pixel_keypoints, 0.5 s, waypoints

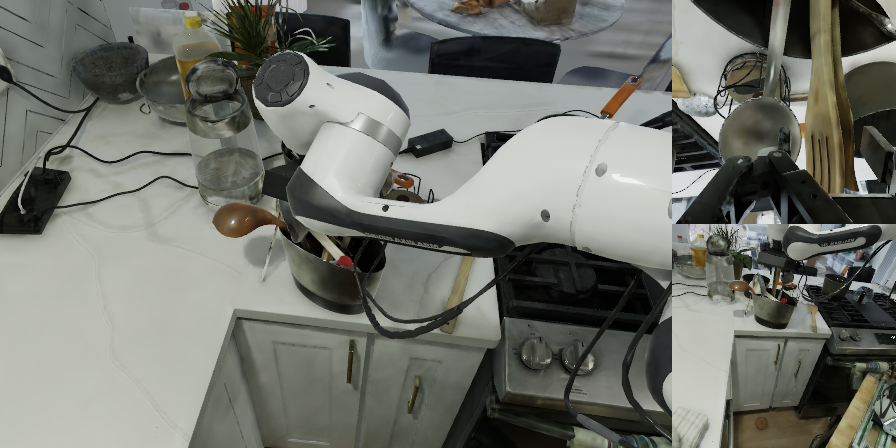R 15 -88 857, 22 21 95, -92 -29 28, 51. Camera 791, 0 -69 -73

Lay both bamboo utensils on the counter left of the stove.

R491389502512428510502423493
